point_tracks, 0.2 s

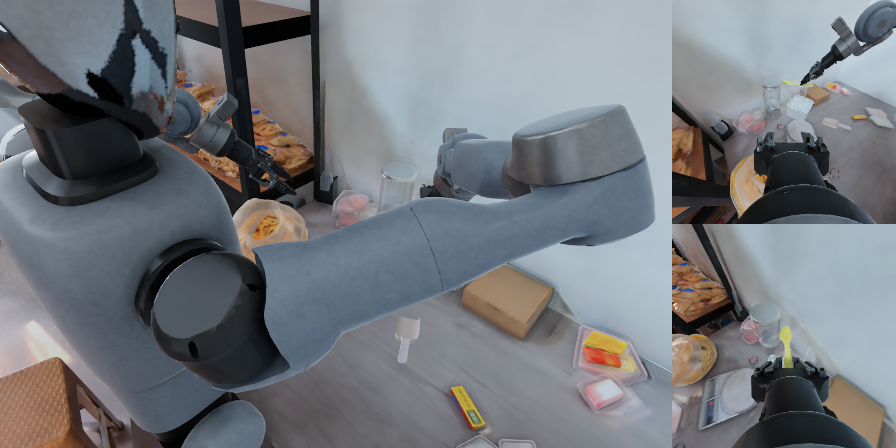R 230 -40 1019, 0 24 97, 100 2 -1, 22. L -105 -91 998, 72 45 52, 20 59 -79, 63. Camera 787, 1 -80 -60
0: (443.5, 191.3, 0.903)
1: (422.7, 207.0, 1.019)
2: (440.1, 207.4, 1.019)
10: (249.1, 158.4, 0.935)
11: (293.6, 194.9, 0.965)
12: (289.5, 176.7, 1.030)

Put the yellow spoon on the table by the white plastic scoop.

0: (449.2, 193.1, 0.866)
1: (431.2, 208.3, 0.984)
2: (445.0, 209.1, 0.982)
10: (249.1, 158.4, 0.935)
11: (293.5, 194.7, 0.966)
12: (289.5, 176.8, 1.030)
